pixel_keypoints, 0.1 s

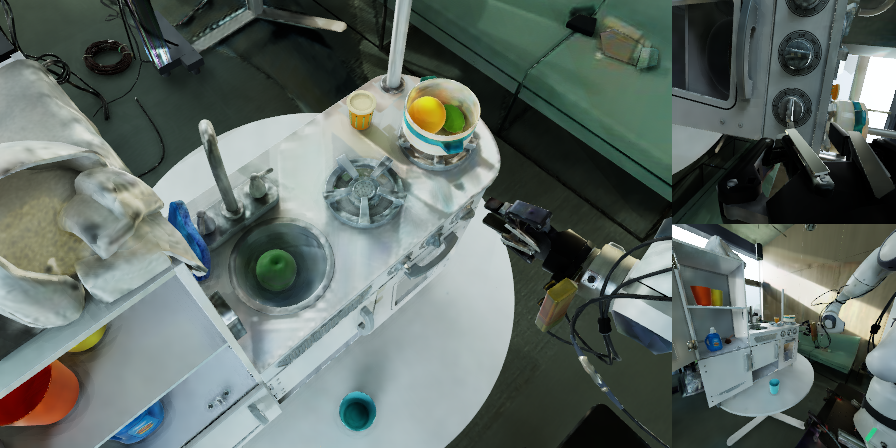R 261 -19 848, -72 -51 47, -19 -50 -84, 47. Camera 1177, 0 -46 -89

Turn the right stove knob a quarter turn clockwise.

R718568514654514503659488507
